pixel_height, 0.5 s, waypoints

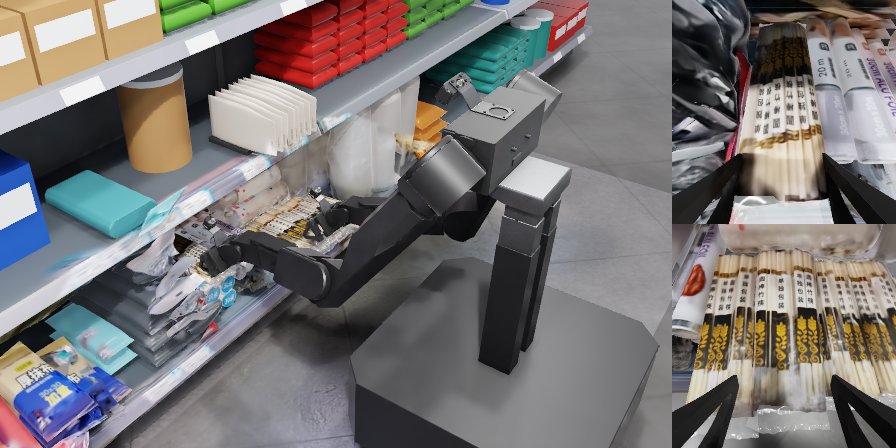R -62 1205 1737, -60 68 42, 58 1 81, 80. L -332 1163 1528, -62 63 47, 60 -1 80, 68. Base. Camera 1325, 0 56 83, 100 0 0

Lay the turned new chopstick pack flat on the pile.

R336218174502452508501 L245270173499512502459 B500500500
